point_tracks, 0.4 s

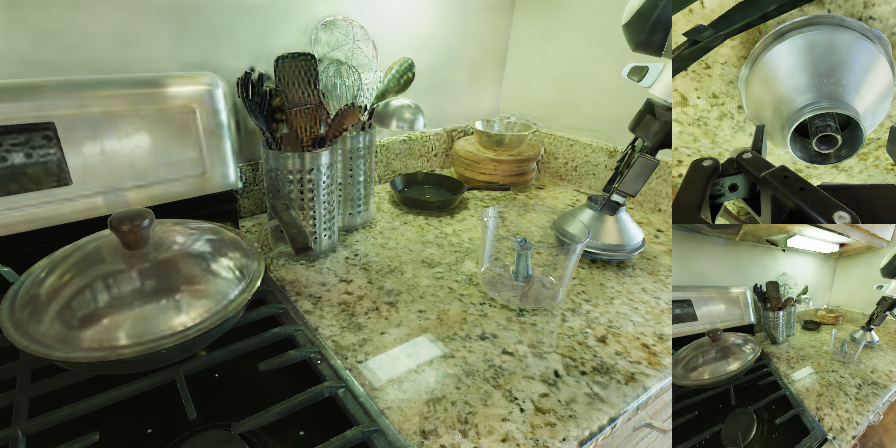R 437 -33 681, -22 79 57, -52 39 -76, 87. Camera 366, -1 -89 -45
0: (655.4, 135.4, 0.613)
1: (608.1, 192.2, 0.722)
2: (605.6, 215.9, 0.641)

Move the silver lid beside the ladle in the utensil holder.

0: (654.2, 135.2, 0.615)
1: (607.2, 191.8, 0.724)
2: (604.6, 215.5, 0.642)
